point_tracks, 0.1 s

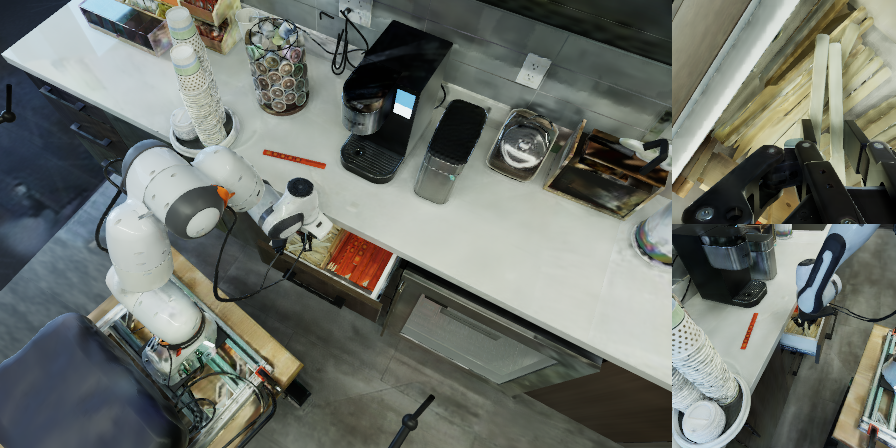R -96 65 1431, -1 48 88, -11 -87 48, 26. Camera 1198, 1 -46 -89
0: (305.2, 226.3, 1.325)
1: (307.7, 249.7, 1.420)
2: (306.6, 237.2, 1.442)

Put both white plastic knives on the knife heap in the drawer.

0: (305.5, 227.2, 1.329)
1: (308.3, 252.5, 1.420)
2: (306.6, 235.2, 1.450)
